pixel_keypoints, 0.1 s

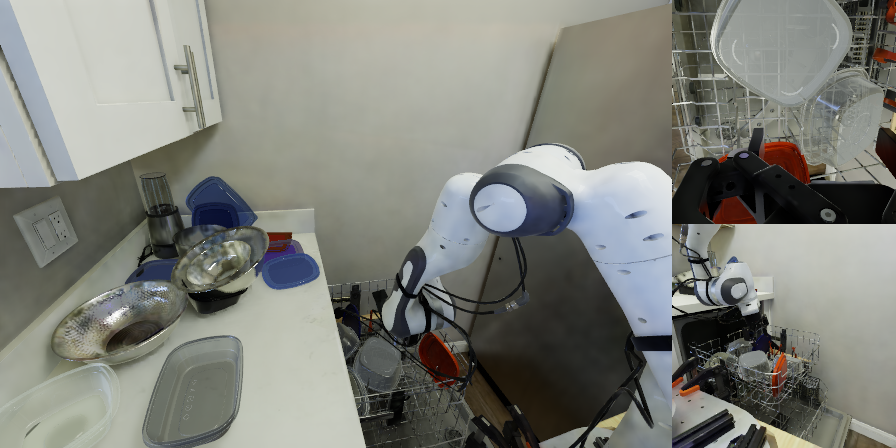R 219 365 947, -2 76 65, -18 -64 74, 88. Camera 551, 1 -91 -42

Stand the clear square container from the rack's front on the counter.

R578648557575689577571639563
